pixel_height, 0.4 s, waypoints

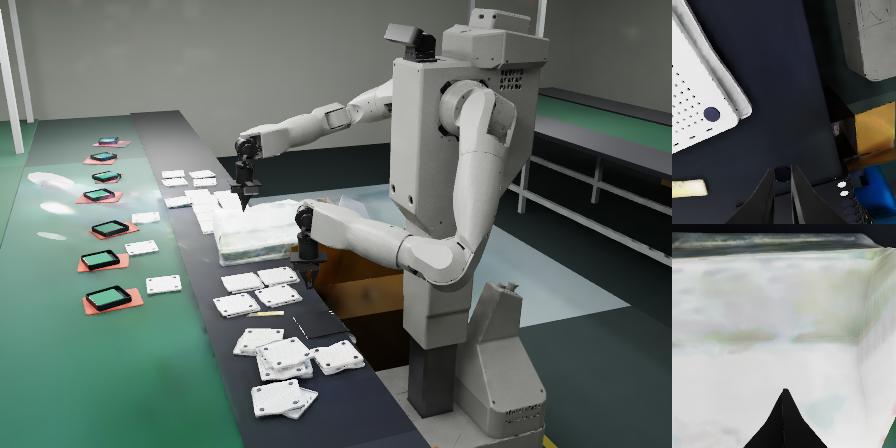R -311 714 2111, -8 100 -3, -93 -8 -36, 0. L -75 816 1724, 2 100 0, 100 -2 4, 10. Camera 876, 0 34 94, 100 0 0

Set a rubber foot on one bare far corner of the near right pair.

R243208164499500500500 L275262078500555503496
